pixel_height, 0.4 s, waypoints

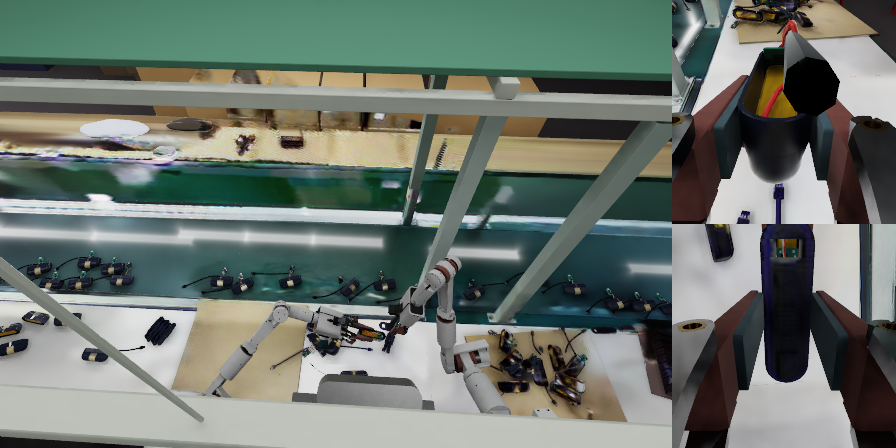R 186 1060 474, -20 98 4, 14 -1 99, 26. L 113 1151 487, 93 34 -14, -15 1 -99, 28. Camera 1289, 0 76 65, 100 0 0

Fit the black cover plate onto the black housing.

R376331196543509497474 L369334141500500499472
